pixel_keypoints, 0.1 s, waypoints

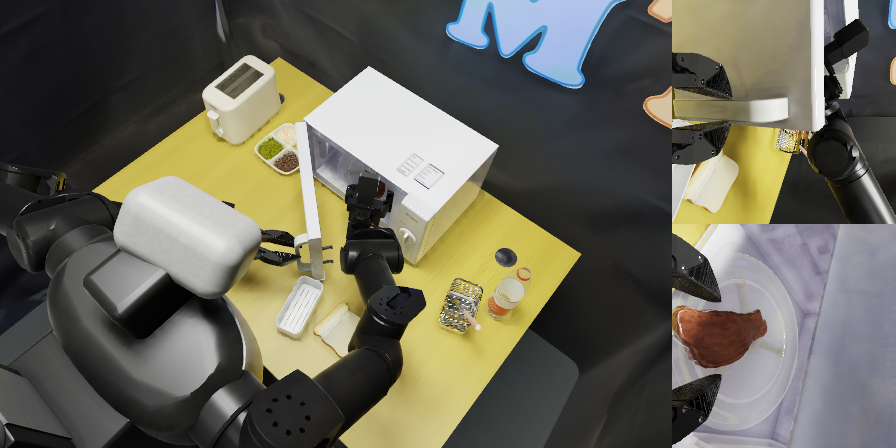R 105 -100 1348, 21 -49 85, 97 20 -13, 77. L -95 66 1167, 94 20 27, -4 87 -50, 23. Camera 1194, -1 -50 -86

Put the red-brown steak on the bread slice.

R532477504519442503556453503 L412527500460546505462535495
